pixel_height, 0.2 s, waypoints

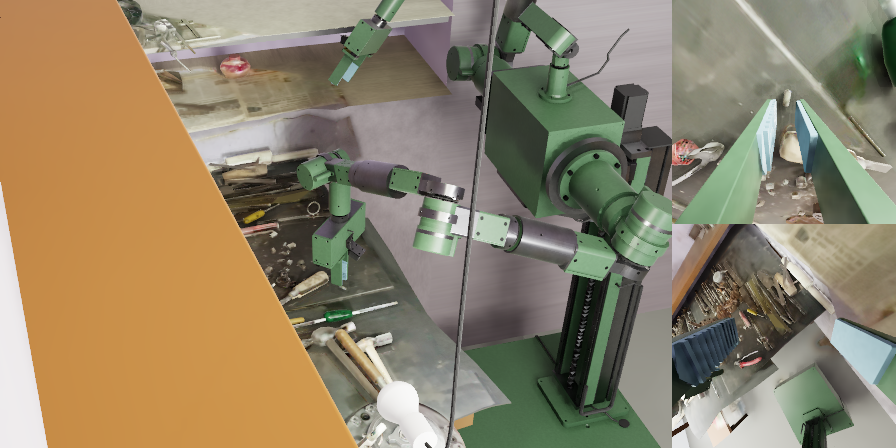R 13 940 1942, -55 83 -13, 31 35 88, 86. L 7 1190 1497, 0 100 0, -46 0 -89, 17. Camera 1220, 0 58 82, 100 0 0

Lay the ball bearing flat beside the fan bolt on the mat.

R342077279 L334265059500483500522
